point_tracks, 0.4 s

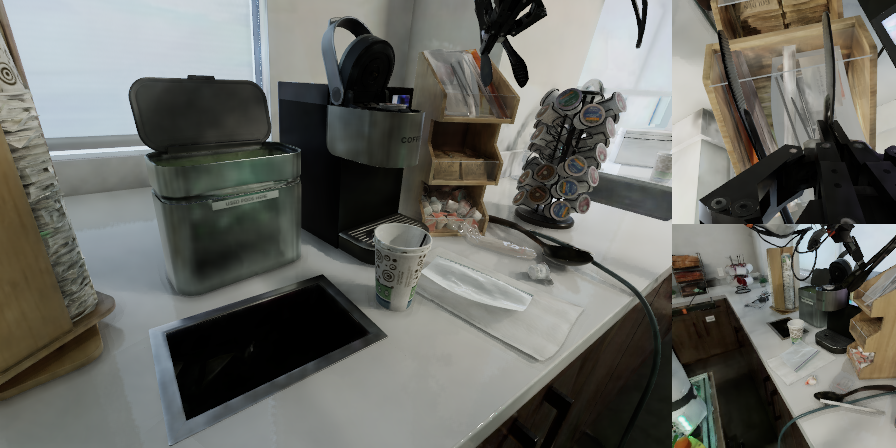R 285 -334 612, -12 49 86, -99 -16 -5, 5. Camera 340, 5 -91 -41
0: (526.8, -27.1, 0.509)
1: (493.2, 47.9, 0.613)
2: (480.5, 45.5, 0.612)

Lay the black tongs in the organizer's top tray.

0: (498.0, -25.8, 0.552)
1: (470.4, 43.3, 0.657)
2: (460.8, 41.7, 0.656)
